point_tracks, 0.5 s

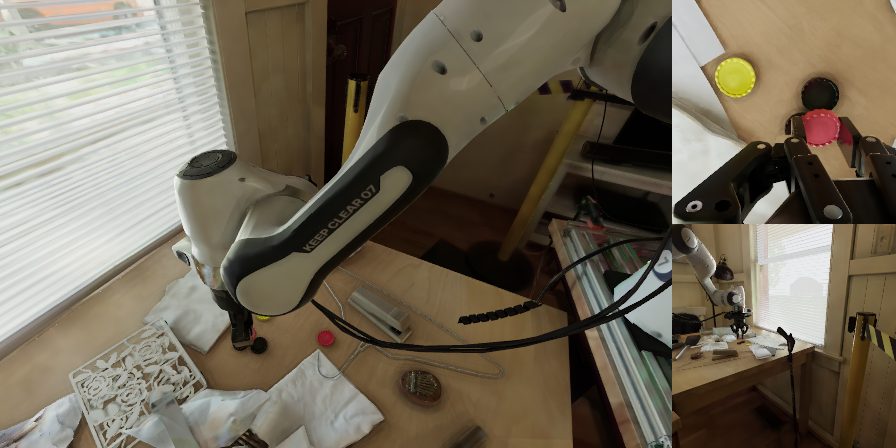R -161 195 592, -4 77 64, 24 63 -74, 30. Camera 580, 4 -77 -64
0: (236.4, 289.9, 0.515)
1: (246.0, 320.9, 0.611)
2: (247.2, 345.4, 0.573)

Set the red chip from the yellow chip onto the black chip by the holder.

0: (241.4, 292.6, 0.515)
1: (250.0, 330.1, 0.599)
2: (249.3, 340.1, 0.584)
